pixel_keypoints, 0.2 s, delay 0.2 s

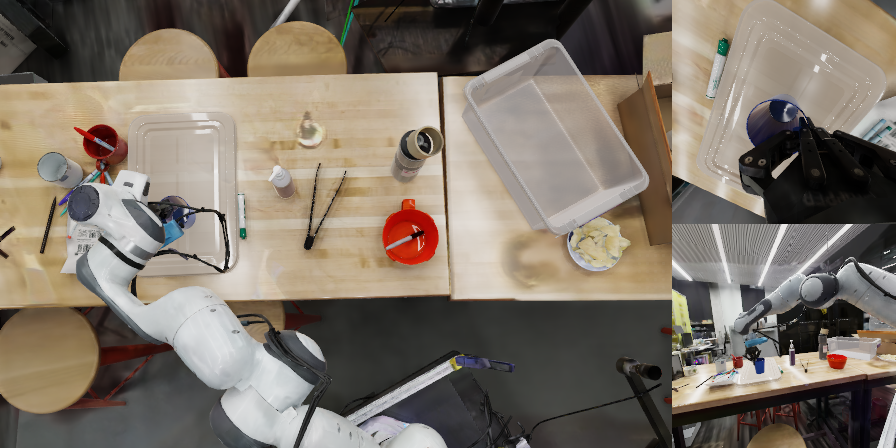R -421 -7 1329, 10 9 99, -86 51 4, 4. Camera 1401, 0 -14 -99

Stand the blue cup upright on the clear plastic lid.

R305488502333490502321500502
